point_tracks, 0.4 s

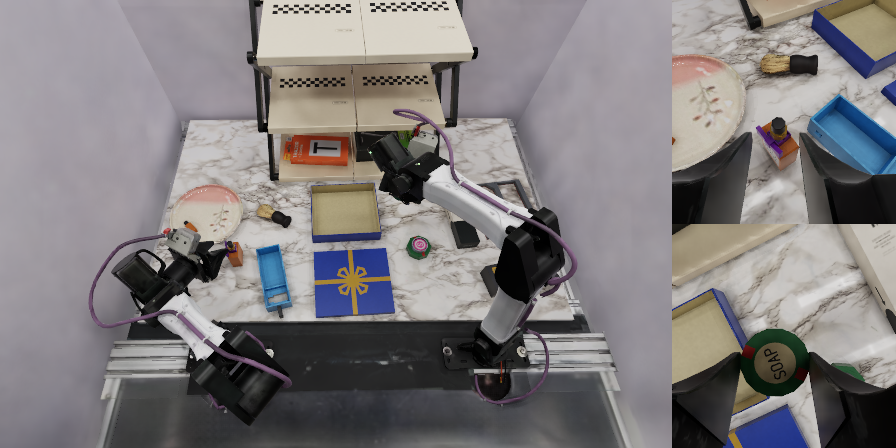R 172 -92 949, 25 -21 95, 92 35 -17, 53. L -288 56 891, 46 -67 59, 89 39 -25, 37. Camera 929, 0 -51 -86
0: (399.1, 194.5, 0.836)
1: (389.8, 183.6, 0.955)
2: (416.8, 193.0, 0.943)
10: (181.3, 285.5, 0.820)
11: (226.0, 252.3, 0.884)
12: (206.8, 242.7, 0.898)

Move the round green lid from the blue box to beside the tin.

0: (406.4, 216.6, 0.931)
1: (407.1, 205.2, 1.047)
2: (424.9, 215.6, 1.032)
10: (181.3, 285.6, 0.820)
11: (225.9, 252.3, 0.884)
12: (206.9, 242.8, 0.899)
